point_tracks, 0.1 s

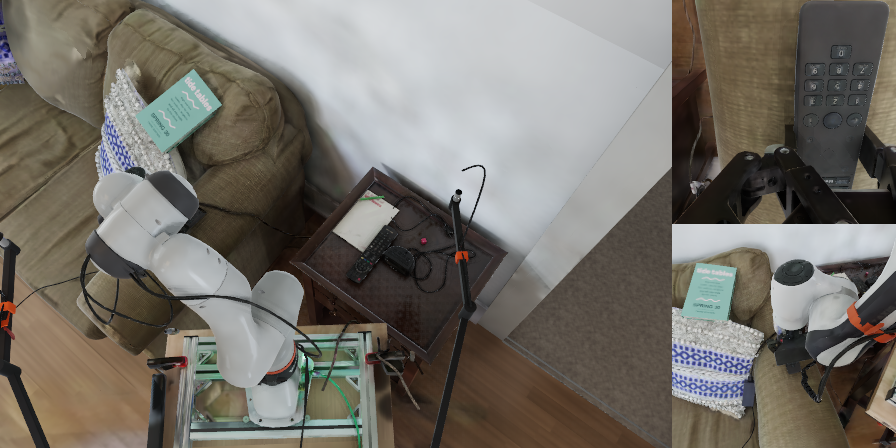R -467 16 1698, 8 38 92, -79 -54 29, 47. Camera 1596, -1 -45 -89
0: (165.1, 213.4, 1.587)
1: (187.6, 235.5, 1.688)
2: (171.5, 223.3, 1.708)

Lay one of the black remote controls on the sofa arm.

0: (162.8, 212.9, 1.591)
1: (179.9, 231.6, 1.697)
2: (173.3, 226.5, 1.705)
